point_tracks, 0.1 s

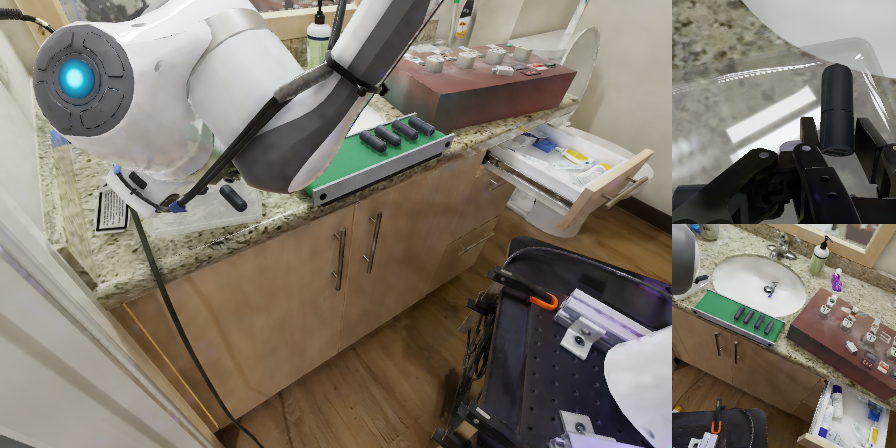R -183 -86 548, -7 1 100, 100 -1 7, 28. Camera 354, 4 -71 -70
0: (202.7, 158.0, 0.428)
1: (212.6, 172.9, 0.546)
2: (241.6, 173.0, 0.549)

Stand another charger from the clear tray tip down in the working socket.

0: (202.5, 158.4, 0.428)
1: (212.5, 173.3, 0.546)
2: (241.7, 173.6, 0.549)
